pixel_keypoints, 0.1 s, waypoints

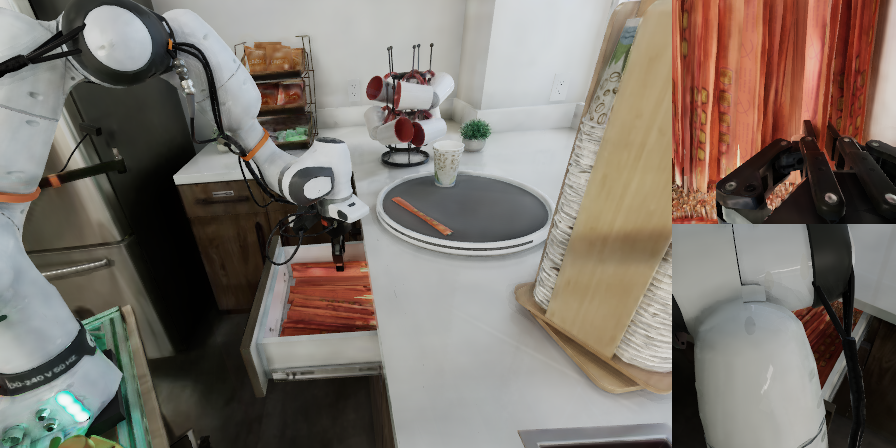R 11 113 902, 8 88 48, 4 -48 88, 16. Camera 456, -8 -86 -50

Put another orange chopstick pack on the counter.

R500506498503565508503559492
